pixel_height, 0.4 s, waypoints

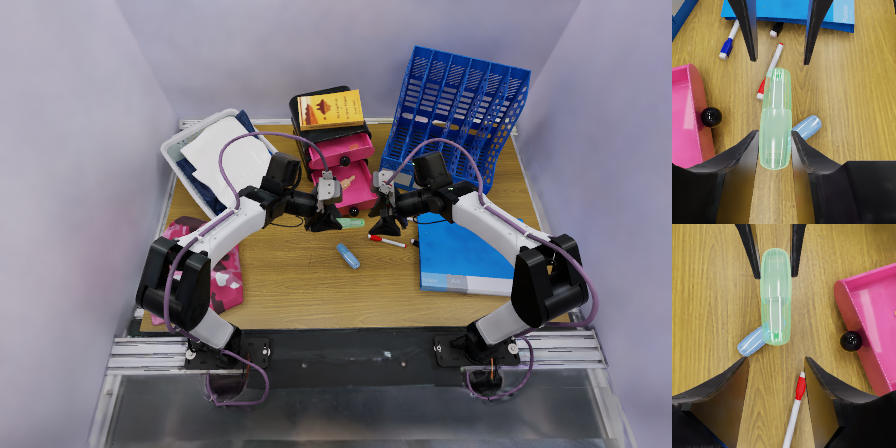R 89 801 449, -88 48 1, 2 1 100, 45. L 7 794 450, 91 42 2, 3 0 -100, 26. Camera 953, 0 87 48, 100 0 0

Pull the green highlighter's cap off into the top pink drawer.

R356222151502500497501 L339220159500500500474
